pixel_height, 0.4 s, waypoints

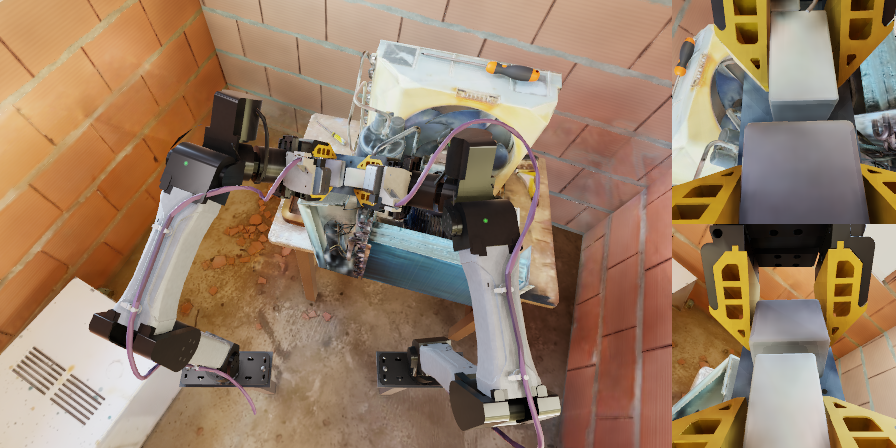R 50 509 359, -87 29 40, 14 -63 76, 32. L -10 514 379, 87 45 21, -14 63 -76, 45. Camera 916, 1 88 47, 100 -1 0

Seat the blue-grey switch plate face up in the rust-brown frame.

R363179408500500500468 L328172402500500500540
